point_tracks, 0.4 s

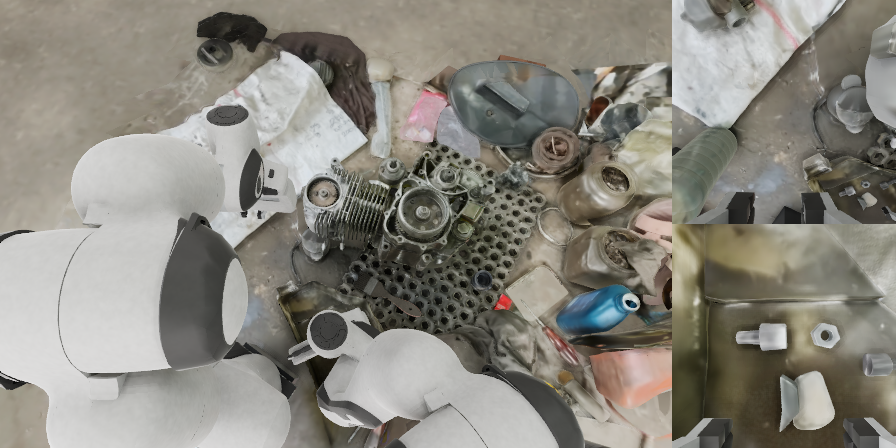R -13 289 1017, 0 33 94, 91 -40 14, 61. L -187 -24 917, -2 56 83, 100 9 -3, 26. Camera 1113, 0 -33 -95
0: (330.1, 337.3, 0.903)
1: (315.8, 348.1, 1.011)
2: (345.6, 333.8, 1.022)
10: (243.5, 178.2, 0.817)
11: (262.6, 214.1, 0.916)
12: (242.0, 212.3, 0.917)

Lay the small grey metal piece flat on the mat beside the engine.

0: (330.1, 337.5, 0.905)
1: (315.5, 348.3, 1.013)
2: (345.9, 333.7, 1.024)
10: (243.5, 178.2, 0.817)
11: (262.8, 214.1, 0.916)
12: (241.9, 212.3, 0.917)
